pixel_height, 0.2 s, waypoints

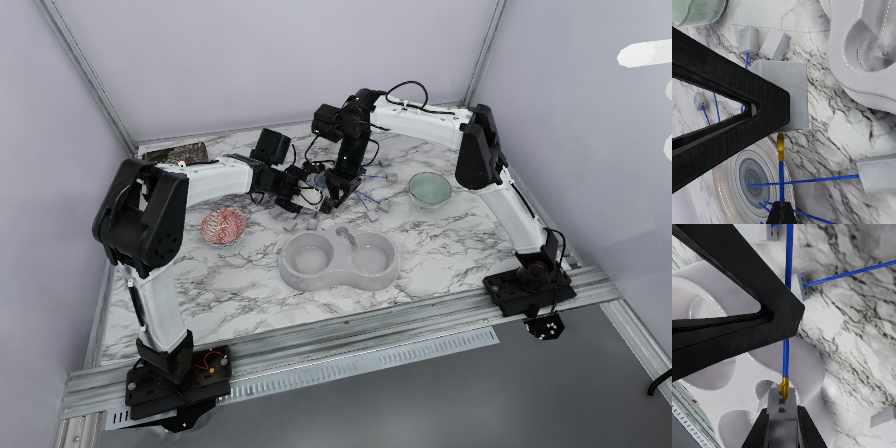R 6 661 568, -24 92 -31, 46 39 80, 15. L -50 667 591, 60 72 34, -40 64 -65, 1. Camera 768, 0 80 60, 100 0 0

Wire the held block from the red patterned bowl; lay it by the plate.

R337202107500500500485 L316197101500501499499
